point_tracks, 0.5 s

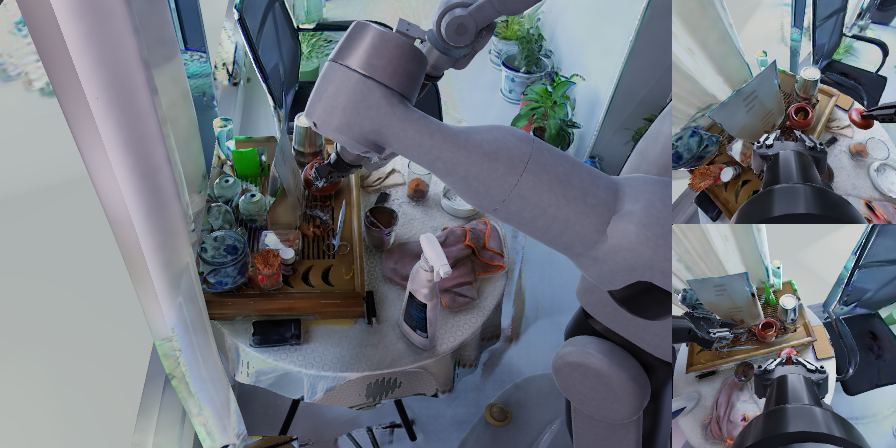R 94 -193 1258, -41 54 74, 23 -72 66, 12. L -27 -79 1201, -31 27 91, 83 -38 40, 32. Camera 974, 0 -68 -74
0: (409.9, 91.0, 1.170)
1: (379.8, 136.1, 1.248)
2: (382.6, 126.7, 1.269)
10: (341.8, 162.3, 1.092)
11: (333.2, 179.7, 1.212)
12: (311.3, 188.9, 1.191)

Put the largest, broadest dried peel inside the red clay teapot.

0: (409.9, 91.0, 1.170)
1: (380.2, 135.1, 1.250)
2: (382.4, 127.6, 1.267)
10: (352.4, 189.2, 1.079)
11: (334.0, 202.5, 1.196)
12: (315.6, 216.2, 1.169)
